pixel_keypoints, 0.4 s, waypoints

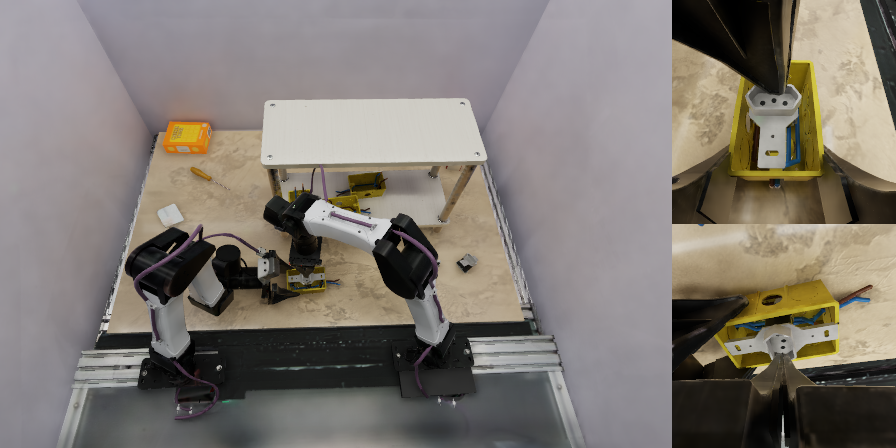R -76 124 974, 1 46 89, 99 9 -6, 0. L -112 157 1007, 97 1 24, 12 85 -51, 60. Camera 983, 3 -50 -87

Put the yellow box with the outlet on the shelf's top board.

R467542492466568493474569494 L414588500460596510458576490
